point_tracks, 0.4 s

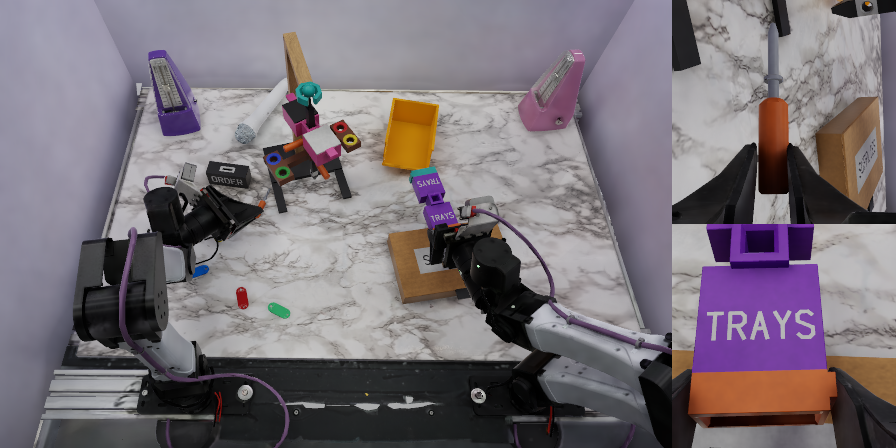R 215 10 946, -21 -71 67, 98 -18 11, 55. L -168 -27 991, 62 -49 61, 45 -42 -79, 12. Camera 936, 1 -50 -87
0: (470.8, 277.6, 0.865)
1: (428.0, 232.9, 0.942)
2: (464.8, 225.8, 0.950)
10: (207.8, 240.8, 0.918)
11: (256.3, 207.0, 0.979)
12: (251.3, 214.0, 1.004)

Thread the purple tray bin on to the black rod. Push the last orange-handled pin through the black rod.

0: (448.2, 291.5, 0.842)
1: (412.0, 242.8, 0.921)
2: (443.9, 238.3, 0.927)
10: (206.6, 231.8, 0.923)
11: (255.9, 196.4, 0.970)
12: (254.7, 200.9, 0.988)
